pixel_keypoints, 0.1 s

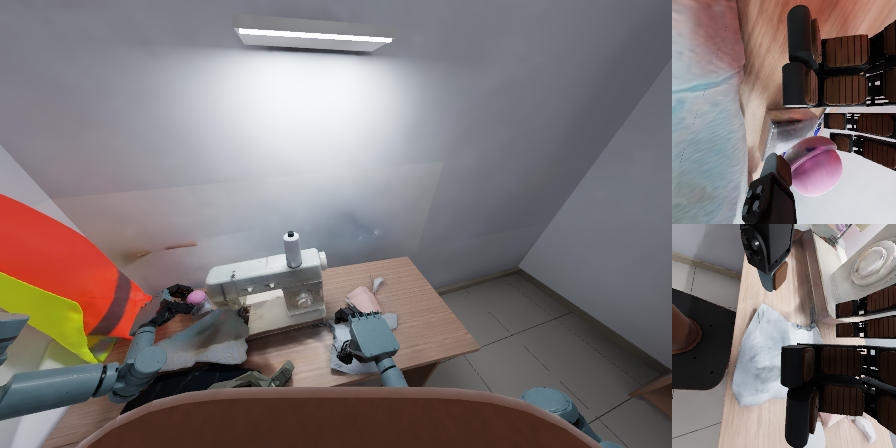R 24 350 564, -39 80 46, -11 46 -88, 81, tips -74 -62 116, -96 -155 118, -73 -168 115, -14 -82 62, 5 -92 52. L -552 303 714, 48 51 72, -72 -24 65, 58, tips -68 71 109, -85 146 115, -57 146 113, -12 82 59, 8 92 54. Base. Camera 711, -1 -84 -55

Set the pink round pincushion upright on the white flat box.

R526640500509648506506704492t500500500i500501500m500501500l500500500 L320609505355613499358627510t500499500i500499500m500499500r500500500l500500500 B500500500
